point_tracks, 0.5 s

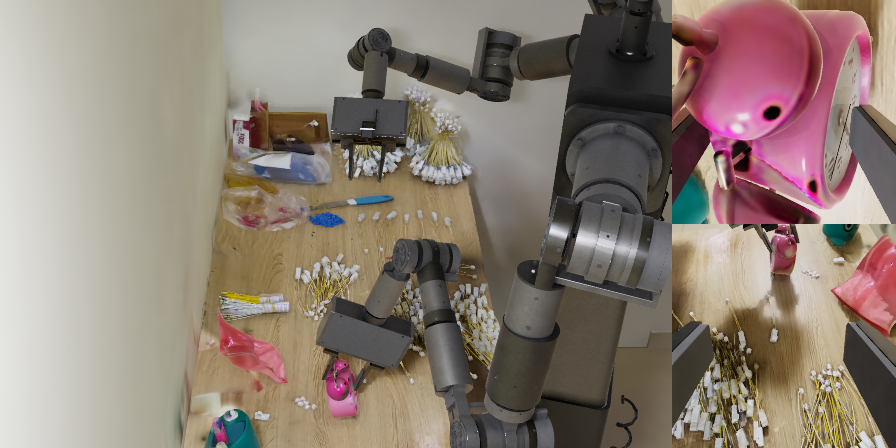R 58 -99 1994, -10 94 -33, -99 -7 10, 50. L 11 278 1821, -34 75 56, 94 32 14, 53. Camera 1361, 0 -82 -58
0: (370.6, 119.5, 2.034)
1: (382.9, 175.3, 1.990)
2: (347.8, 173.1, 1.998)
10: (365.9, 331.5, 1.753)
11: (360.9, 383.7, 1.826)
12: (322.9, 371.4, 1.815)

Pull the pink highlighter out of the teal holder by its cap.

0: (370.6, 119.6, 2.034)
1: (383.1, 175.4, 1.990)
2: (347.8, 173.2, 1.998)
10: (365.9, 328.2, 1.751)
11: (370.1, 383.0, 1.825)
12: (317.7, 367.6, 1.812)
